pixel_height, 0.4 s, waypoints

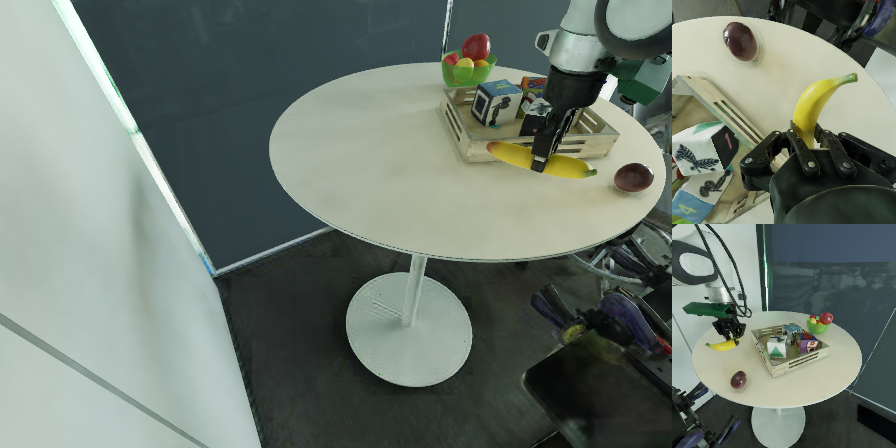R 355 360 508, 2 100 -1, -68 1 -73, 35. Camera 427, -5 70 71, 100 7 0

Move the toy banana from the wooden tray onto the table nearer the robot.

R532171039501494502465
